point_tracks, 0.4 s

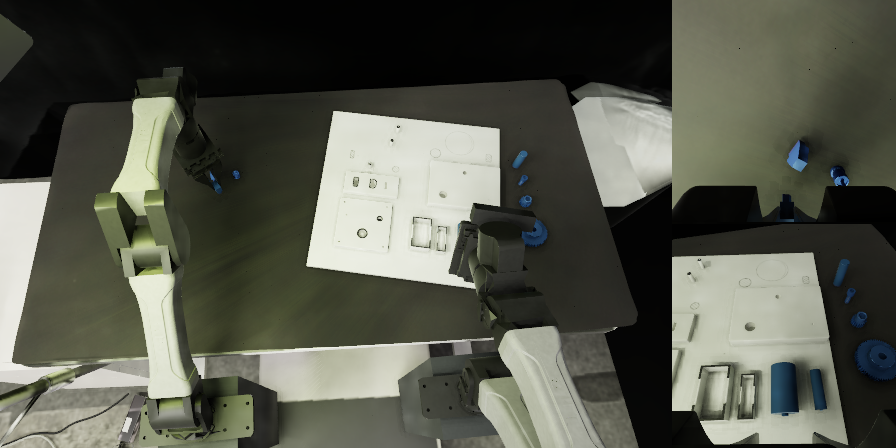R 253 61 841, 13 -41 90, 99 15 -7, 46. L -254 -83 946, 1 37 93, 82 -54 21, 10. Camera 877, -1 -40 -92
0: (482.7, 292.3, 0.732)
1: (454.1, 254.2, 0.843)
2: (489.9, 259.8, 0.838)
10: (198.2, 154.6, 0.835)
11: (221.0, 180.5, 0.949)
12: (208.7, 187.9, 0.943)

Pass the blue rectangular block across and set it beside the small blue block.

0: (480.0, 291.9, 0.753)
1: (451.5, 255.1, 0.864)
2: (486.6, 259.7, 0.859)
10: (201.3, 158.2, 0.850)
11: (221.4, 185.5, 0.963)
12: (213.1, 190.2, 0.958)
